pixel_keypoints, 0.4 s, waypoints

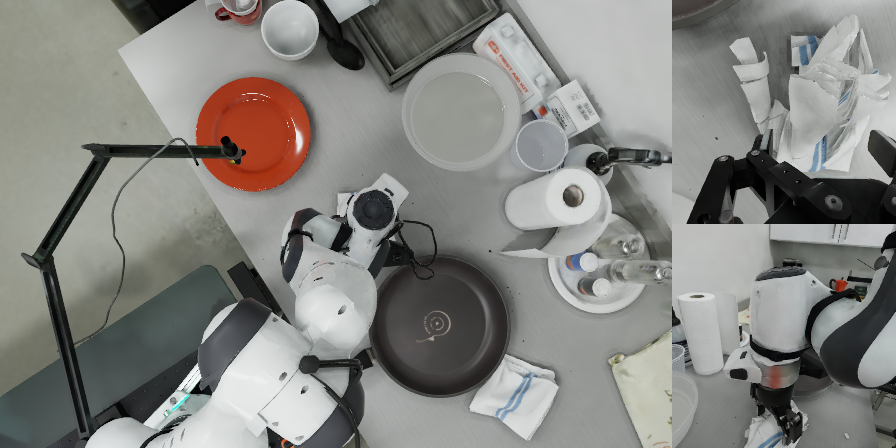R 59 -6 1411, -1 5 100, -100 8 -1, 85. Camera 1473, 0 -5 -100

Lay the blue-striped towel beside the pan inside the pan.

R530492497550494497503500497
